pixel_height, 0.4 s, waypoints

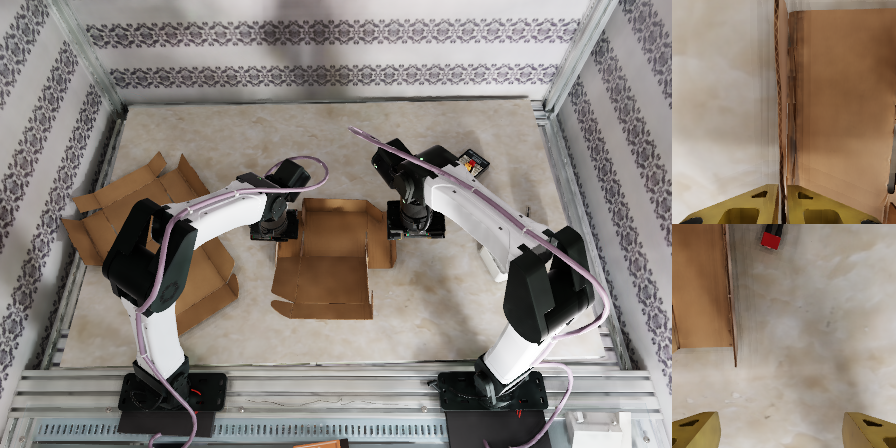R 141 825 453, 10 99 12, 99 -10 -3, 49. L -147 922 511, -6 97 25, 100 7 -2, 1. Camera 966, -1 87 50, 100 2 0

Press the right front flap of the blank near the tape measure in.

R399216120503496507501 L277233044500500500499
